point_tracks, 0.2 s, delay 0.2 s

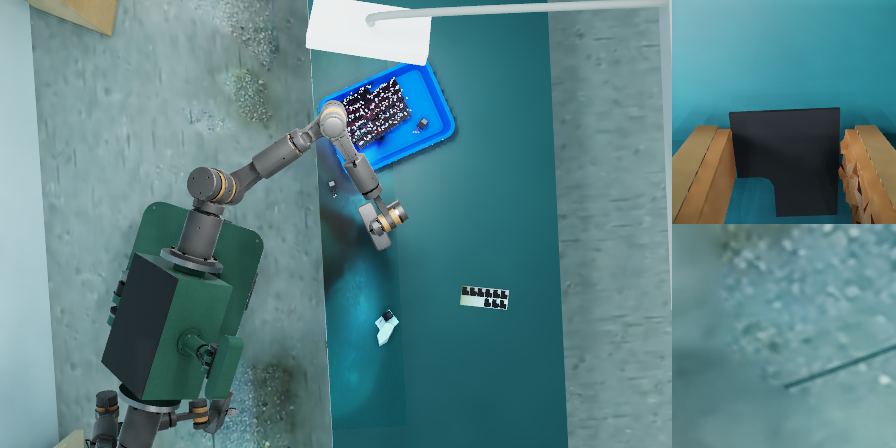R -420 699 2419, 17 2 99, -30 95 3, 72. L 115 4 1964, 1 -2 100, 44 90 2, 23. Base. Camera 1976, -2 3 -100
0: (216.9, 412.4, 2.301)
1: (231.4, 392.7, 2.418)
2: (224.3, 415.0, 2.421)
10: (374.2, 226.3, 1.844)
11: (375.4, 231.3, 1.964)
12: (369.4, 219.1, 1.963)
base: (0.000, 0.000, 0.000)

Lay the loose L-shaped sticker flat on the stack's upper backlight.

10: (372.7, 225.1, 1.829)
11: (374.0, 229.6, 1.949)
12: (368.0, 218.5, 1.948)
base: (0.000, 0.000, -0.002)
